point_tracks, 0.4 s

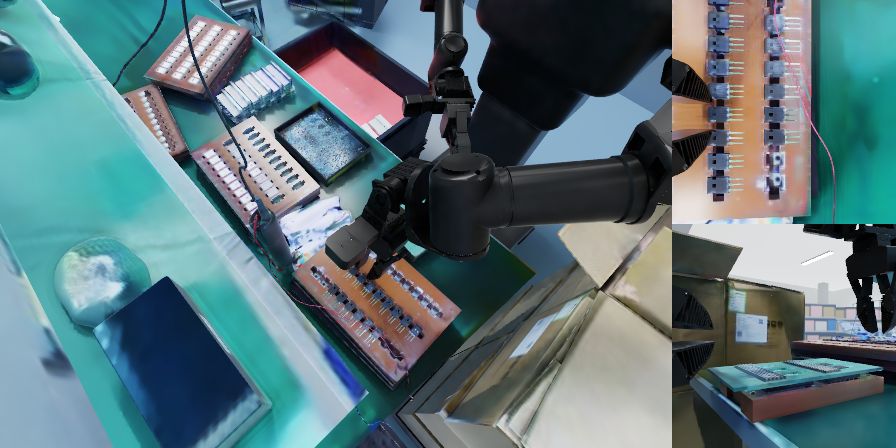R 291 -145 837, 0 89 -46, 1 46 89, 9. L 61 84 706, -14 59 79, -68 -64 36, 22. Camera 757, -1 -46 -89
0: (454.6, 121.5, 0.892)
1: (464.2, 157.2, 0.824)
2: (460.4, 164.9, 0.850)
10: (382.5, 231.8, 0.610)
11: (359.9, 259.9, 0.713)
12: (375.1, 274.7, 0.698)

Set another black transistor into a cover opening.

0: (454.6, 121.5, 0.892)
1: (464.4, 157.0, 0.824)
2: (460.4, 165.1, 0.851)
10: (378.2, 237.4, 0.611)
11: (356.5, 265.0, 0.714)
12: (371.5, 279.6, 0.699)
